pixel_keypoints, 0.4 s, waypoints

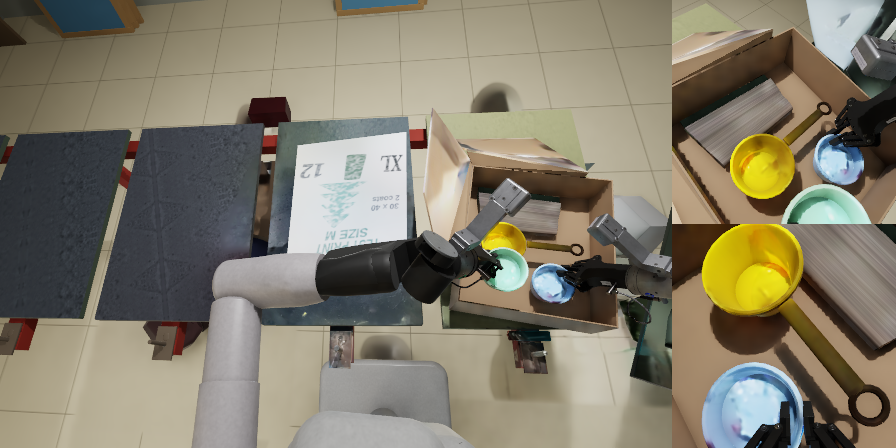R 508 105 843, -38 3 92, 73 -60 33, 9. L 304 61 747, 65 1 76, 59 63 -51, 6. Camera 933, -12 -37 -92

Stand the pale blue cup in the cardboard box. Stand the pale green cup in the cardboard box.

R803568438734571443746549450 L639568565663568560656558555
